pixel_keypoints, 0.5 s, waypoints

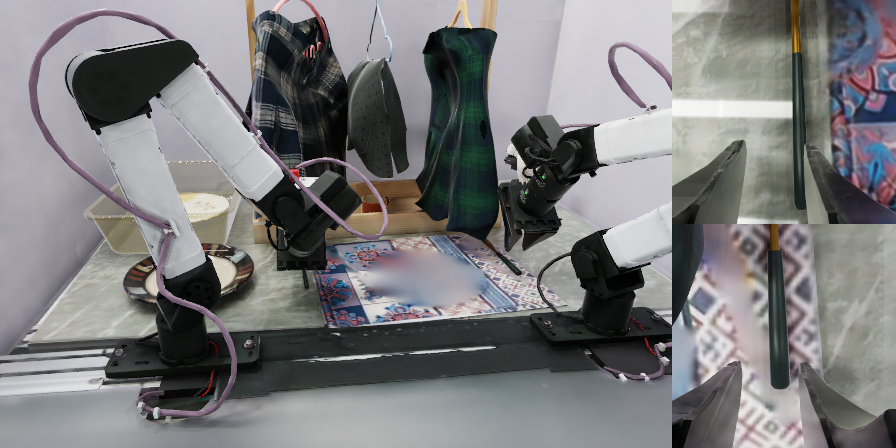R 339 30 871, -6 44 90, 100 -3 8, 32. L -69 70 847, -14 13 98, 99 0 14, 31. Camera 439, 0 -92 -39

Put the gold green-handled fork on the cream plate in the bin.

R710479500667524500692523500 L470545503481547503451550503
